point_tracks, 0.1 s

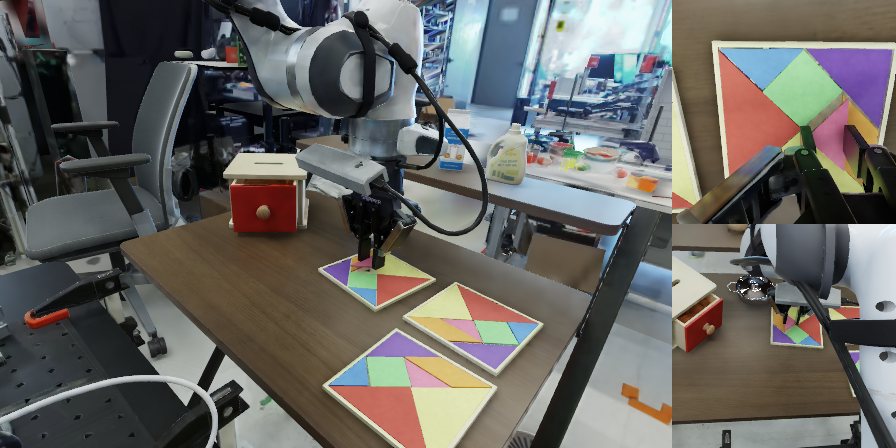R 55 52 601, -3 91 41, -65 -33 68, 28. Camera 318, 4 -91 -41
0: (377.0, 184.0, 0.551)
1: (382.4, 263.5, 0.584)
2: (360.3, 251.5, 0.617)

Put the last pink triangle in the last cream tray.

0: (377.1, 184.3, 0.552)
1: (375.6, 260.2, 0.594)
2: (366.5, 255.2, 0.608)
